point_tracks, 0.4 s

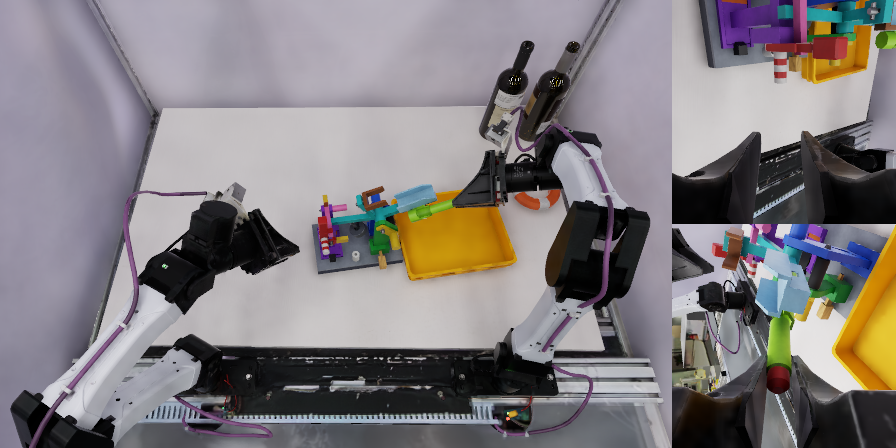R 248 -49 891, -92 4 40, 40 12 91, 18. L -94 51 850, 55 -22 80, 69 -42 -59, 26. Camera 970, -3 -49 -87
0: (524.1, 195.3, 0.843)
1: (457.9, 197.9, 0.874)
2: (460.7, 201.0, 0.908)
10: (241.9, 269.4, 0.753)
11: (294.7, 245.9, 0.836)
12: (279.8, 255.1, 0.863)

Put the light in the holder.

0: (520.8, 196.2, 0.845)
1: (455.5, 199.4, 0.884)
2: (457.1, 201.1, 0.902)
10: (241.8, 269.5, 0.754)
11: (294.8, 245.9, 0.836)
12: (279.6, 255.3, 0.864)
